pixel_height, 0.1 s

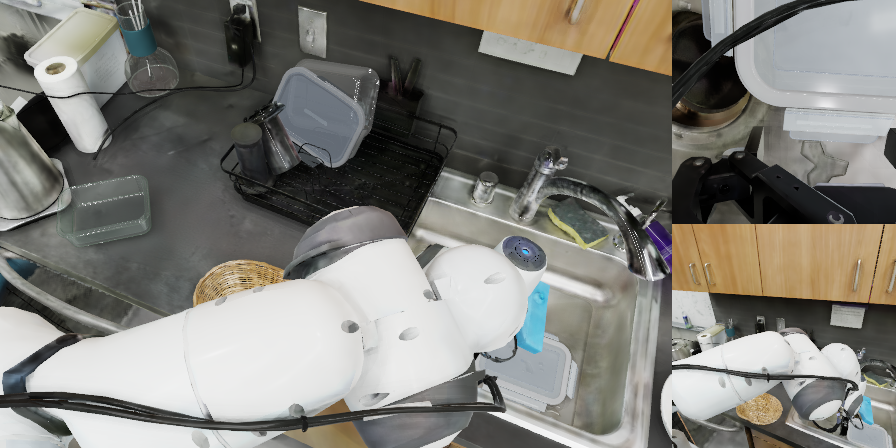R 265 1007 425, -4 100 2, -34 0 -94, 88. Camera 1016, 0 82 58, 100 0 0

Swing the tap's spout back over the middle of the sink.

R466339011500501500501
